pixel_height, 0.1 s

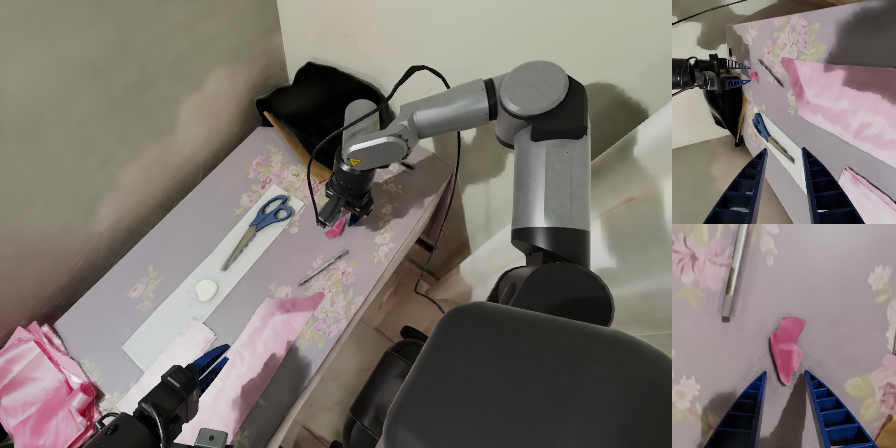R 27 737 340, -10 98 -14, -81 0 58, 38. L -207 623 7, 45 58 68, -23 81 -54, 34. Camera 757, 1 92 40, 100 -1 0

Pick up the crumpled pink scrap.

R344218015500500500501 L221355134500500500501
